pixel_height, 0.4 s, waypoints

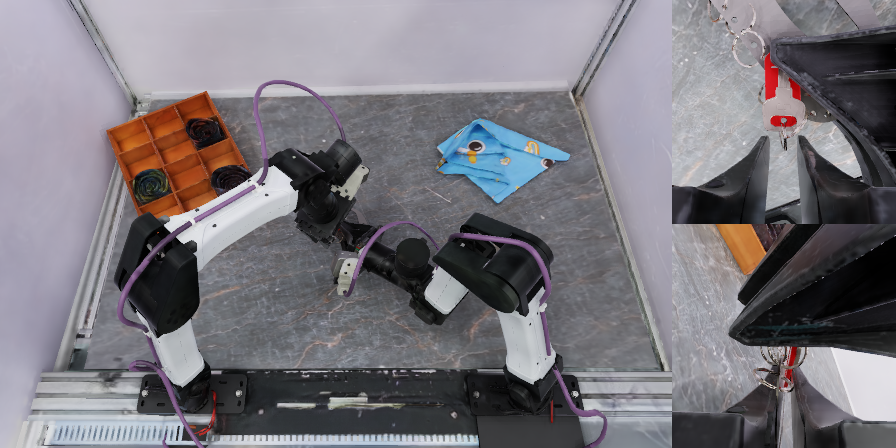R -25 861 472, -84 1 54, 31 -81 50, 8. L -56 837 435, 15 96 23, 84 0 -54, 19. Camera 955, -3 87 49, 100 4 0

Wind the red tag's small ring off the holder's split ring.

R340229087497500497492 L327230136545499472501
